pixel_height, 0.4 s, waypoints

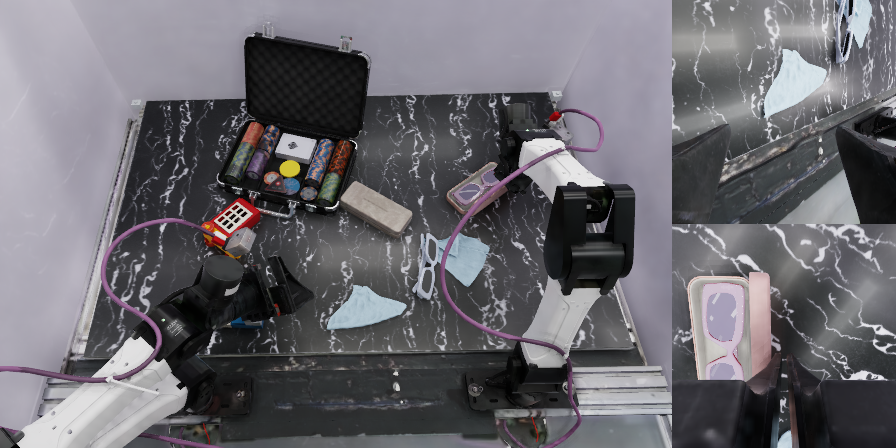R 379 881 608, 45 82 37, 62 1 -78, 6. L -100 832 332, 57 57 59, 76 -65 -10, 86. Camera 965, -1 86 50, 100 2 0

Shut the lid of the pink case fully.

R496174077496502500499 L289296133500500500501
